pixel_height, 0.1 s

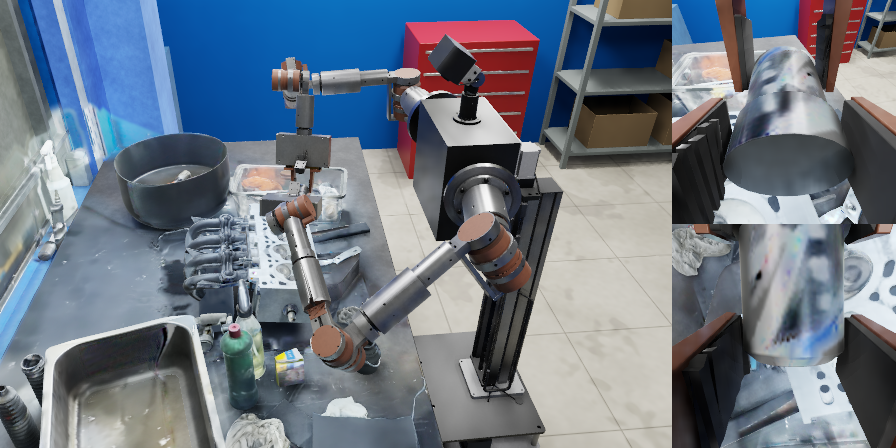R -93 808 1361, -5 94 -33, -99 0 14, 39. L -99 809 1305, 12 35 93, 99 0 -13, 43. Camera 1107, 0 56 83, 100 0 0

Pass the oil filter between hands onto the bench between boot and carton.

R302187299500500500523 L299198298500500500457
